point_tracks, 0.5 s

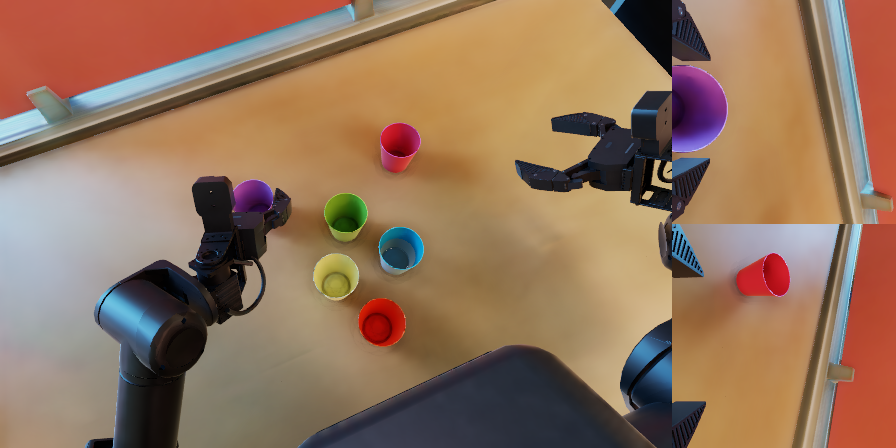R 336 -142 725, -60 -32 74, 68 -69 25, 108. L -152 -53 750, -3 -49 87, 100 -4 1, 88. Camera 766, 0 -36 -93
0: (598.5, 156.6, 0.637)
1: (505.2, 167.1, 0.709)
2: (545.9, 120.6, 0.741)
10: (241.1, 227.5, 0.645)
11: (282.2, 193.8, 0.751)
12: (222.8, 196.0, 0.749)

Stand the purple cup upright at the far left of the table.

10: (240.7, 227.7, 0.648)
11: (267.9, 195.0, 0.753)
12: (237.1, 195.9, 0.753)
